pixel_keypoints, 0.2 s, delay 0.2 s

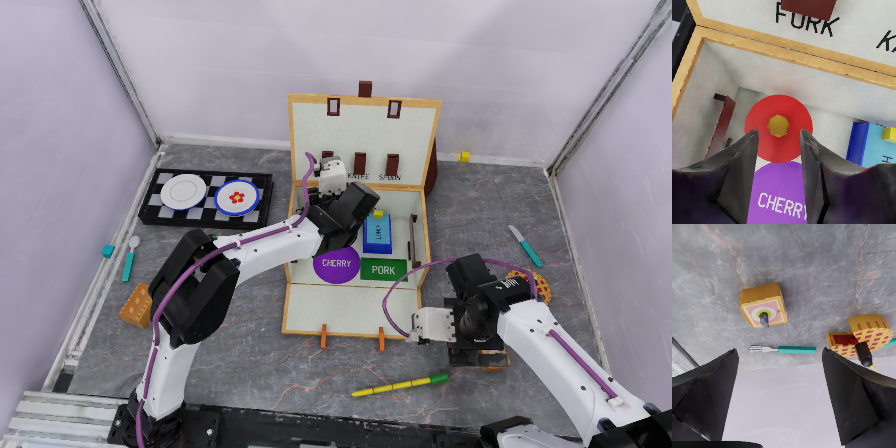R 295 223 800, 13 46 88, 3 -89 46, 74. L -21 -31 941, -20 -43 88, 97 -19 13, 35. Camera 884, 2 -55 -83

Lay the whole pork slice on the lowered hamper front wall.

R660662524664726507645651520 L501515500504477500477484500
